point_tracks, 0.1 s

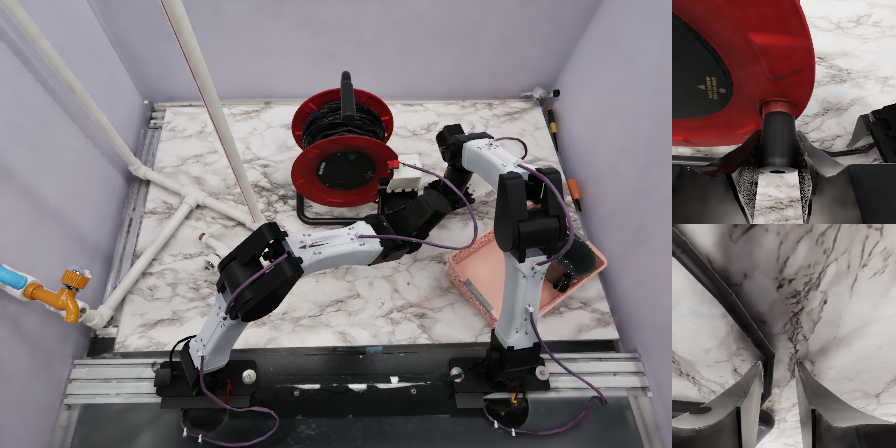R 241 -31 1096, 0 49 87, 31 83 -47, 27. L 122 -74 967, -6 -71 70, 100 -7 2, 26. Camera 958, 1 -48 -88
0: (441.6, 184.8, 0.991)
1: (427.8, 204.3, 1.107)
2: (435.5, 219.5, 1.085)
10: (400.0, 229.7, 0.883)
11: (401.3, 190.1, 0.967)
12: (380.7, 191.5, 0.966)

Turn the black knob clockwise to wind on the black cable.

0: (441.6, 184.9, 0.991)
1: (427.8, 204.2, 1.107)
2: (435.5, 219.6, 1.085)
10: (385.7, 241.0, 0.918)
11: (383.0, 204.2, 1.007)
12: (374.4, 204.5, 1.006)
